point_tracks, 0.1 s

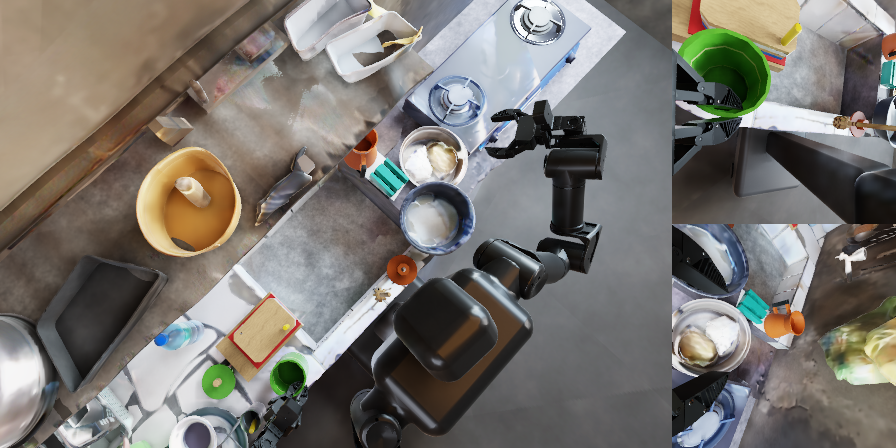R 438 -264 1130, -78 -9 62, 27 -94 21, 94. L -104 490 1139, 36 -29 89, 78 62 -12, 10. Camera 1472, 0 -19 -98
0: (527.9, 132.8, 1.057)
1: (479.9, 152.4, 1.119)
2: (487.4, 118.0, 1.142)
10: (281.5, 417.9, 1.033)
11: (305.0, 391.5, 1.137)
12: (297.3, 384.8, 1.141)

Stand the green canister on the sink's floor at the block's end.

10: (281.6, 417.9, 1.033)
11: (303.7, 390.4, 1.138)
12: (298.6, 385.9, 1.140)
